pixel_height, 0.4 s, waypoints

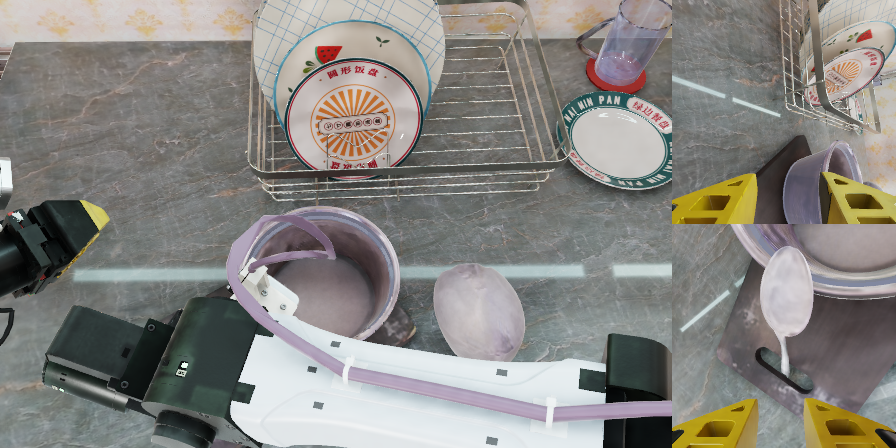R -124 574 199, -15 88 45, 80 38 -47, 21. L -261 553 338, 59 42 69, 59 -81 -1, 30. Camera 707, 0 85 52, 100 0 0

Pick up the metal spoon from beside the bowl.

R208372121505499487499
